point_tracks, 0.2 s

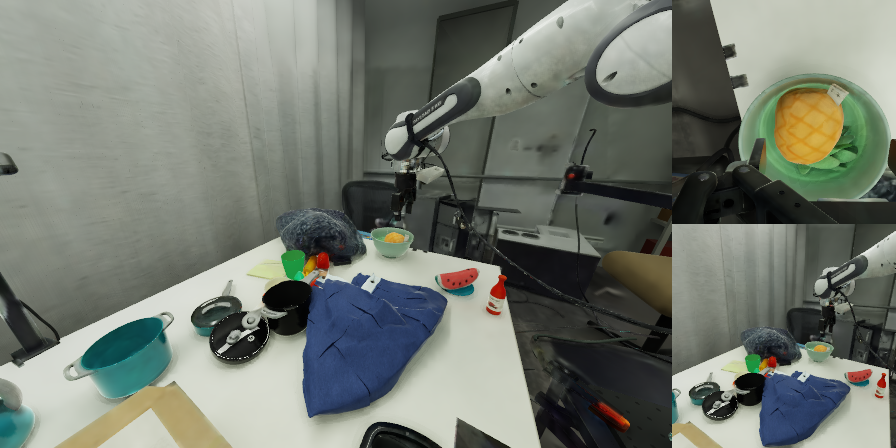R 249 -25 793, 6 92 39, -66 33 -68, 88. Camera 410, -1 -94 -33
0: (405.3, 185.1, 0.747)
1: (409.6, 212.9, 0.830)
2: (396.5, 221.9, 0.757)

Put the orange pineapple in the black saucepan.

0: (403.4, 191.9, 0.771)
1: (406.5, 218.9, 0.854)
2: (391.6, 226.7, 0.784)
